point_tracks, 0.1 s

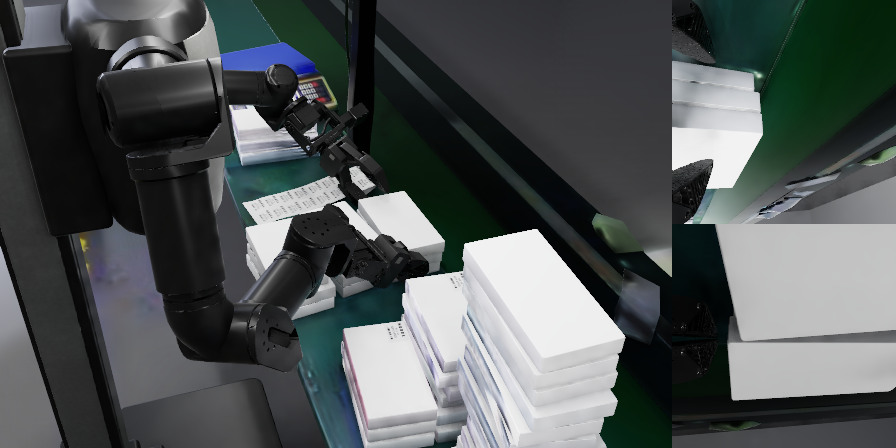R 168 90 1442, 61 17 78, 57 -78 -27, 0. L 99 -44 1600, 68 73 -12, 27 -39 -88, 88. Camera 926, 0 -82 -57
0: (388.9, 262.7, 1.348)
1: (420.1, 274.9, 1.444)
2: (426.3, 267.0, 1.439)
10: (344.3, 163.0, 1.614)
11: (390.9, 192.4, 1.552)
12: (374.4, 213.6, 1.648)

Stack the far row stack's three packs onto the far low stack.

0: (387.0, 266.6, 1.358)
1: (418.0, 278.3, 1.455)
2: (424.2, 270.5, 1.449)
10: (345.2, 169.7, 1.617)
11: (391.7, 199.2, 1.555)
12: (375.4, 220.0, 1.649)
